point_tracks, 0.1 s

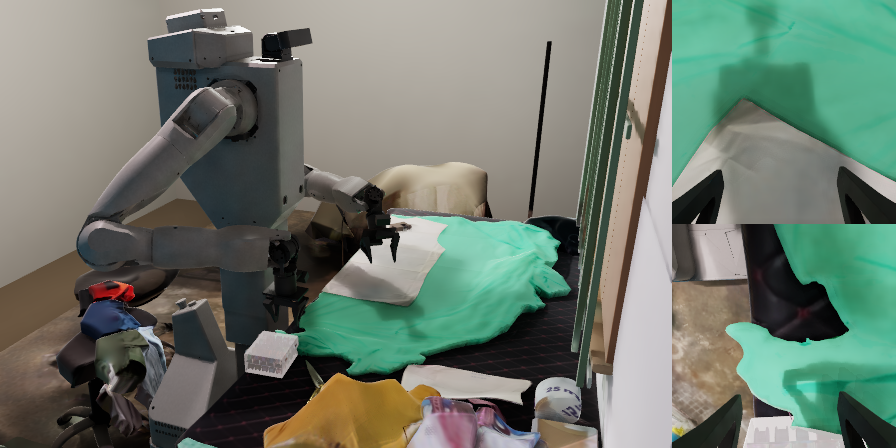R -132 255 1688, 0 92 40, 93 15 -34, 58. L 142 107 1932, 12 88 -47, -99 5 -14, 71. Camera 879, 0 -94 -34
0: (285.3, 280.1, 1.640)
1: (273.5, 316.8, 1.702)
2: (299.8, 322.8, 1.675)
10: (376.9, 224.5, 1.988)
11: (368.1, 260.0, 1.925)
12: (397.2, 258.2, 1.939)

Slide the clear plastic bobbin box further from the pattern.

0: (284.3, 288.8, 1.630)
1: (268.7, 329.7, 1.669)
2: (296.5, 335.2, 1.644)
10: (374.2, 215.1, 2.074)
11: (374.9, 250.3, 2.010)
12: (400.1, 245.0, 2.053)
